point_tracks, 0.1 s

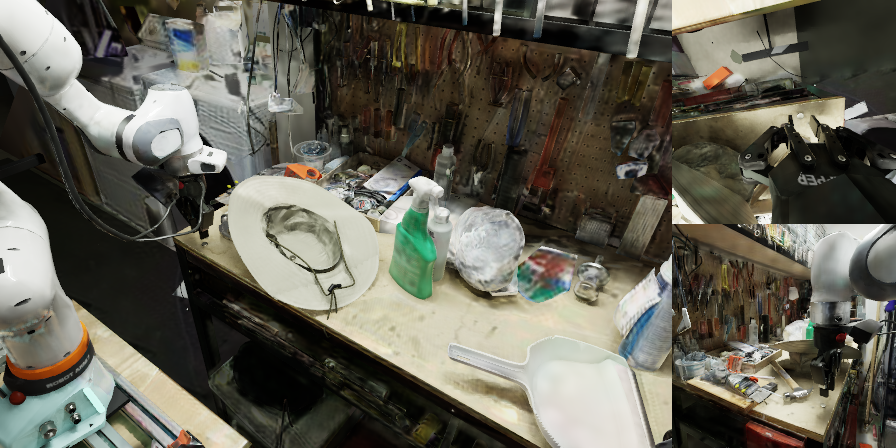R -324 16 1096, 1 83 56, -69 -40 61, 35. Camera 693, 0 -82 -58
0: (190.2, 186.5, 1.029)
1: (205.8, 235.5, 1.079)
2: (194.0, 226.0, 1.113)

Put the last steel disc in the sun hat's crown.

0: (192.9, 187.0, 1.044)
1: (207.5, 235.1, 1.096)
2: (195.7, 225.4, 1.129)
